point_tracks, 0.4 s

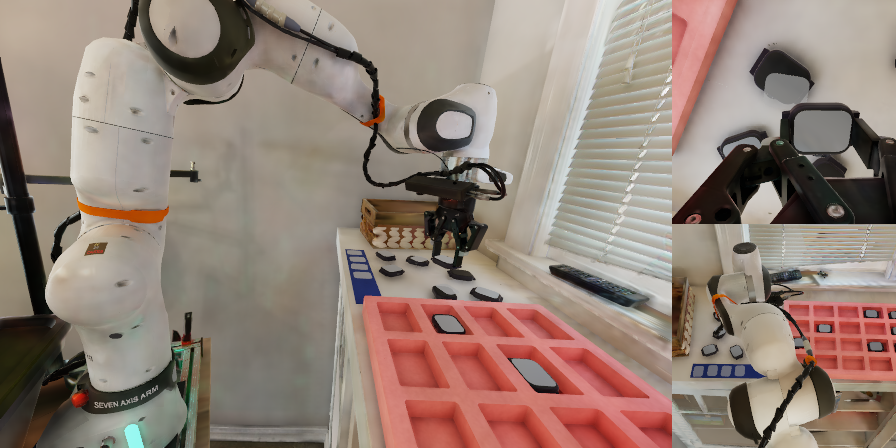R 247 75 598, -6 96 26, -51 -25 82, 52. Camera 286, 7 -96 -26
0: (456.0, 204.6, 0.567)
1: (460.7, 263.3, 0.568)
2: (433.5, 251.9, 0.627)

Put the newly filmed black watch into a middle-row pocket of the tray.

0: (474.4, 210.4, 0.497)
1: (468.4, 273.2, 0.513)
2: (455.9, 266.6, 0.541)
